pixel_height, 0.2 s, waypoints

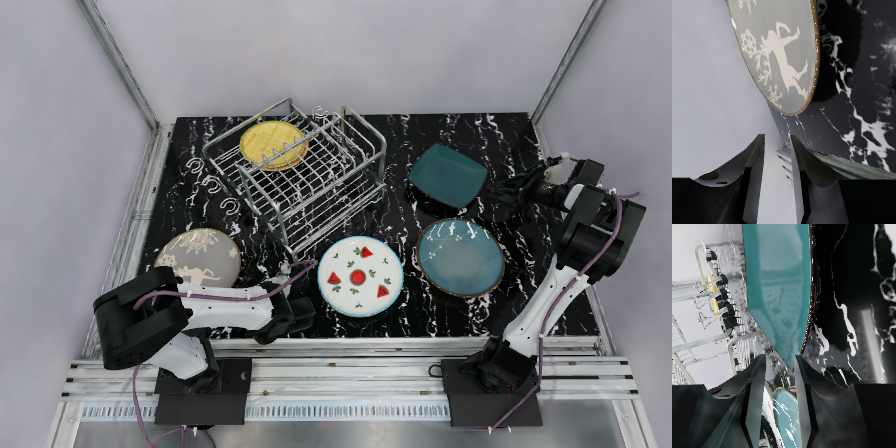R 398 880 615, -61 43 66, 37 90 -24, 20. L -272 882 321, -57 53 63, 38 85 -37, 20. Camera 963, -1 86 50, 100 1 0

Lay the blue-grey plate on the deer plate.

R497187094499500503500 L218301081500500500501
